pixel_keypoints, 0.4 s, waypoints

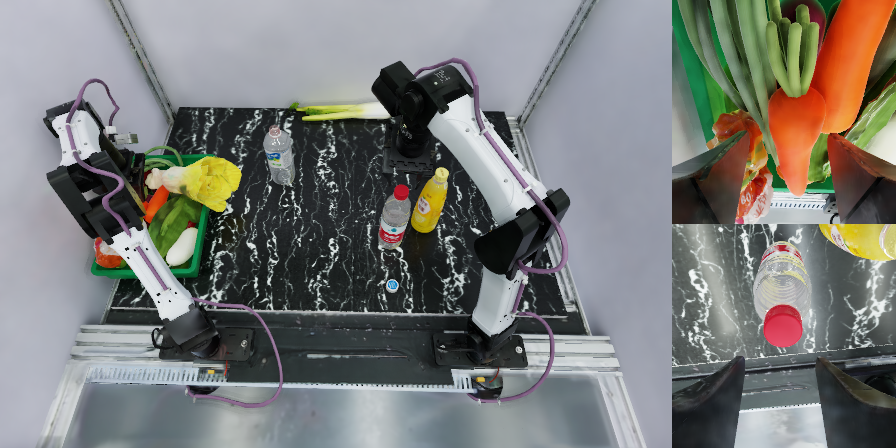R 141 -92 777, 5 25 97, 99 11 -8, 49. L -518 -67 942, 1 46 89, 99 -10 4, 53. Camera 884, 0 -52 -85

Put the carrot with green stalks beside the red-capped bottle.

R576397500550431500586436500 L279432528316472522290476522
